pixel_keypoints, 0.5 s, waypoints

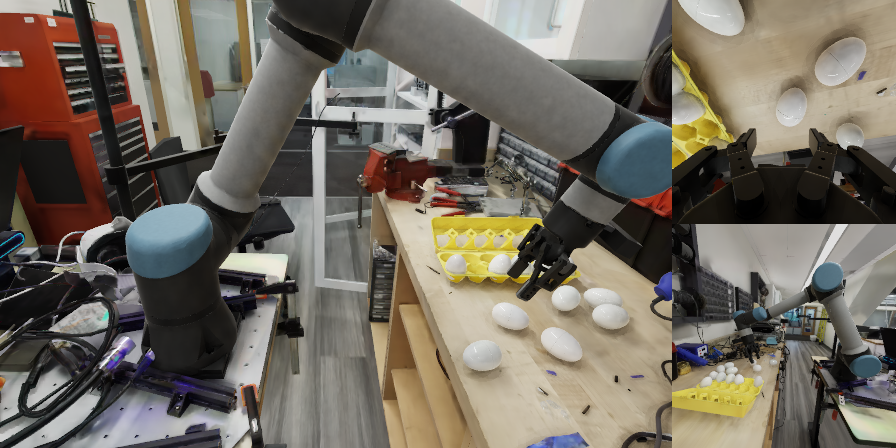R 330 103 628, -39 79 47, -19 43 -88, 60. Camera 455, 2 -90 -44

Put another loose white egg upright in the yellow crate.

R772567450696592471696628486
